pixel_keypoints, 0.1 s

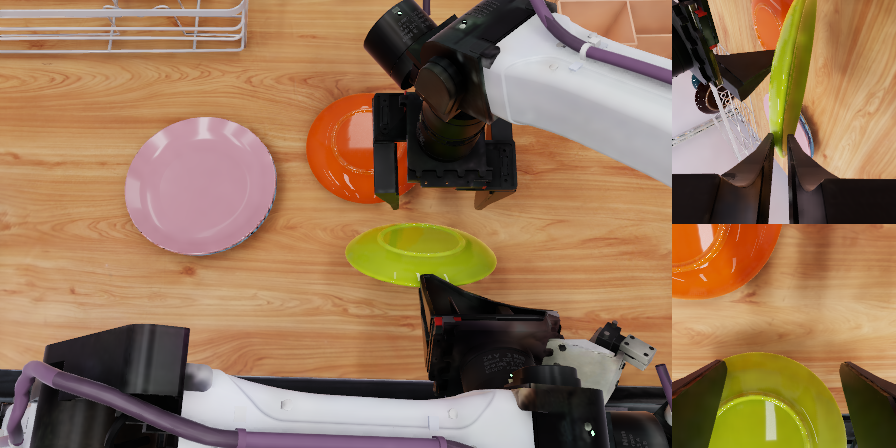R 107 -32 678, 3 22 98, 100 0 -3, 84. L 92 60 564, 2 -56 83, -1 83 56, 6. Camera 698, -1 -35 -94

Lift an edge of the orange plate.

R625376477556429481654429483 L621753496601604491603579496
